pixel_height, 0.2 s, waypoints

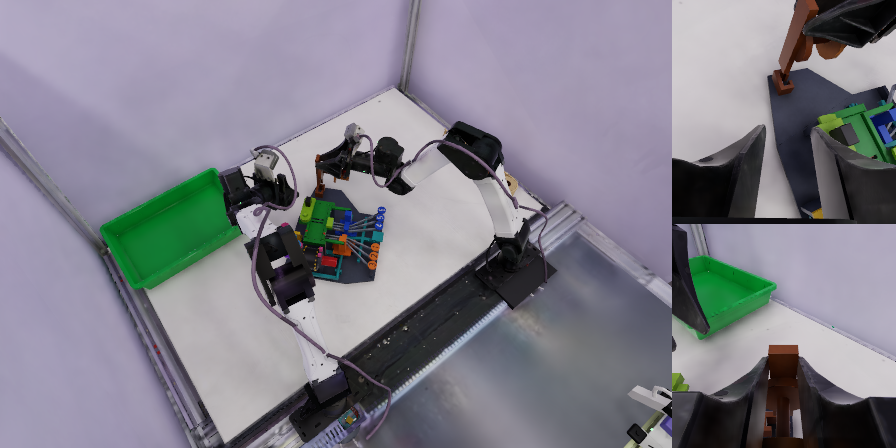R -48 904 822, -97 -13 20, 21 -2 98, 24. L -136 920 726, 56 31 77, 83 -25 -51, 43. Camera 1055, 0 83 55, 100 0 0

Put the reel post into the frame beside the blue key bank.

R322164142498498502476 L289190135500500500501
